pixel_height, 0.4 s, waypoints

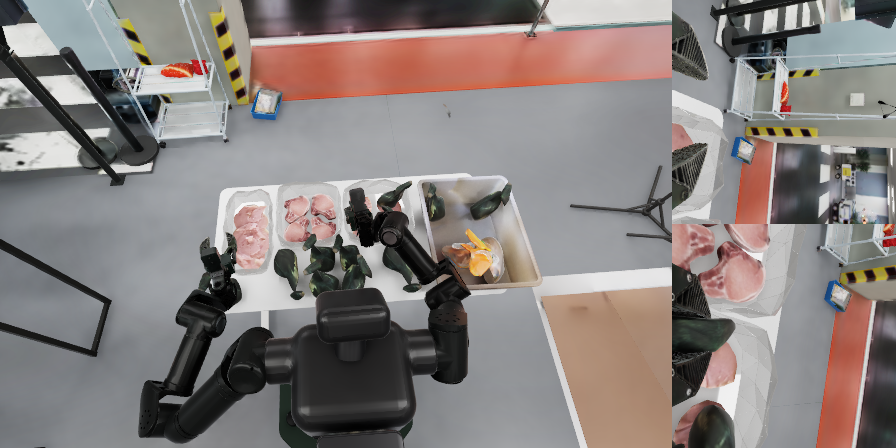R 60 1171 729, -11 64 76, 97 -8 21, 23. L -421 1092 565, -30 27 92, 95 1 31, 57. Camera 1374, -1 87 49, 100 1 0

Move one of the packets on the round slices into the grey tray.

R352177323503503501477 L218236282500500500501
